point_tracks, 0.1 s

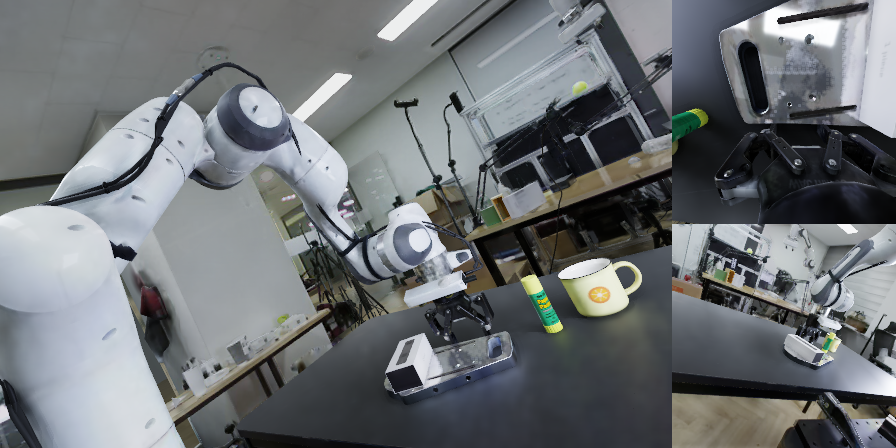R 310 268 808, 45 89 -5, -75 41 52, 70. Camera 339, -44 -90 6
0: (448.3, 295.0, 0.814)
1: (492.8, 337.8, 0.784)
2: (454.9, 347.4, 0.831)

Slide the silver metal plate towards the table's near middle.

0: (443.9, 297.1, 0.795)
1: (488.7, 341.8, 0.765)
2: (450.0, 350.8, 0.812)
